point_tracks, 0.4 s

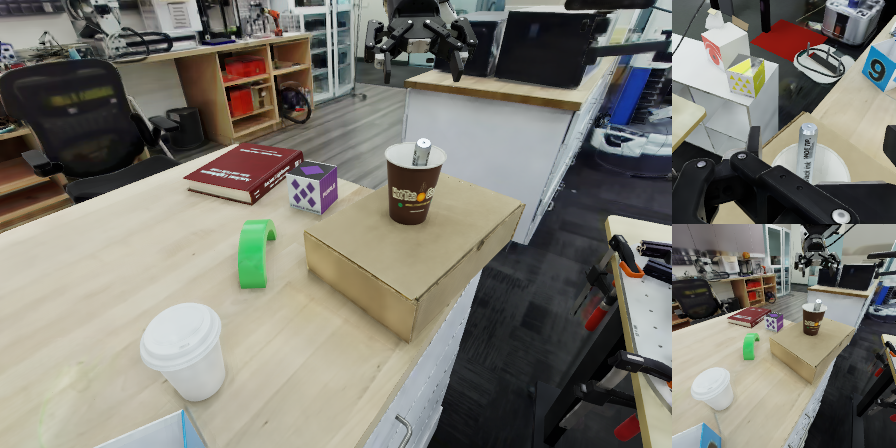R 116 -194 439, 0 90 -43, -100 2 3, 88. Camera 388, -3 -82 -57
0: (414.4, 20.2, 0.491)
1: (465.0, 76.9, 0.438)
2: (382.8, 79.2, 0.441)

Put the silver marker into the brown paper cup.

0: (414.2, 22.5, 0.493)
1: (464.5, 79.1, 0.439)
2: (382.6, 81.4, 0.443)
